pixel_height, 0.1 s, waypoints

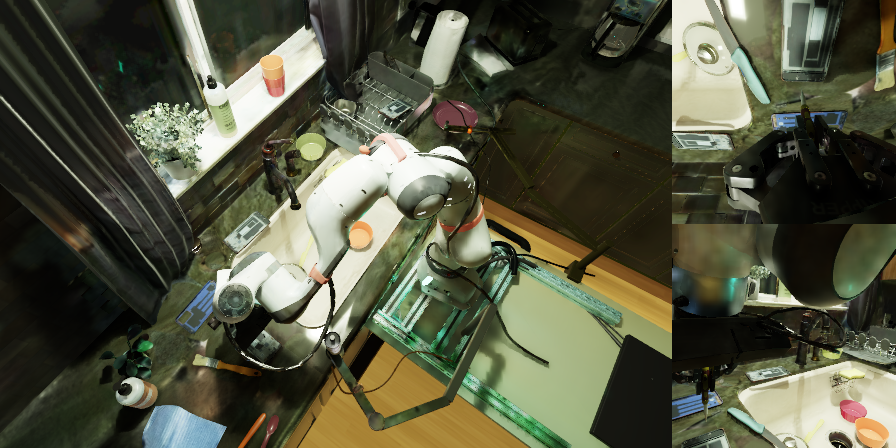R -309 1065 362, -30 92 26, -61 2 -79, 19. Camera 1182, 0 85 52, 100 0 0

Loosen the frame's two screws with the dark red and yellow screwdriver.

R231310108499498502481
